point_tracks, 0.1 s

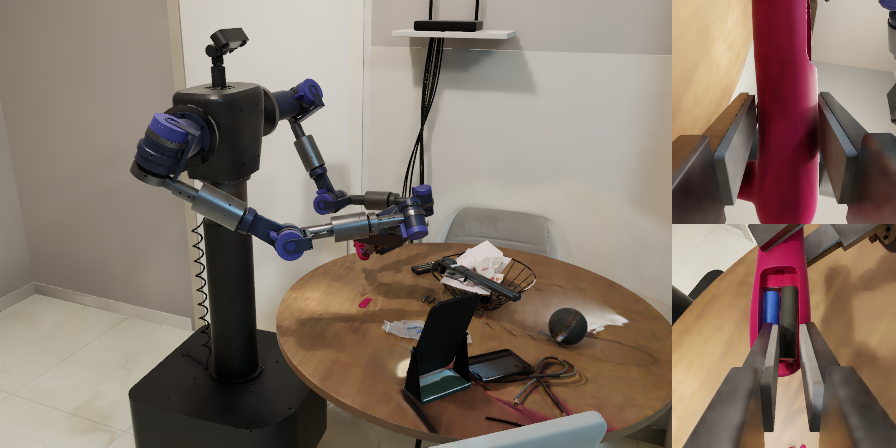R 103 83 1963, -33 44 84, 94 12 31, 11. L 79 68 2034, -78 36 -52, -5 -85 -52, 29. Camera 887, 0 -94 -34
0: (383.3, 234.2, 1.863)
1: (363.9, 249.7, 1.959)
2: (372.8, 250.8, 1.968)
10: (386.7, 231.2, 2.096)
11: (359.8, 238.3, 2.021)
12: (360.2, 250.7, 2.047)

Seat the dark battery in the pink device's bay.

0: (383.2, 234.3, 1.863)
1: (365.4, 249.9, 1.960)
2: (371.2, 250.6, 1.967)
10: (387.6, 230.3, 2.093)
11: (360.9, 241.1, 2.025)
12: (361.1, 246.2, 2.035)
